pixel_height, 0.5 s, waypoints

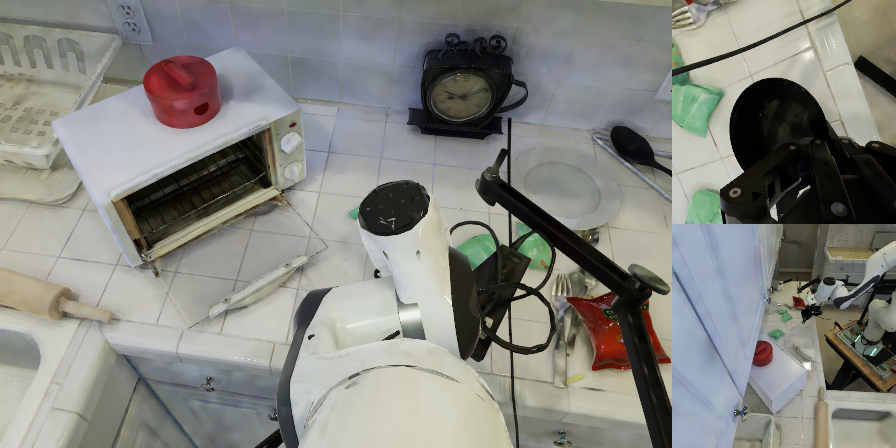R 157 728 357, 30 95 11, -49 26 -83, 6. Camera 840, 0 80 59, 100 0 0

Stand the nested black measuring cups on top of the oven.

R348225205498496501494
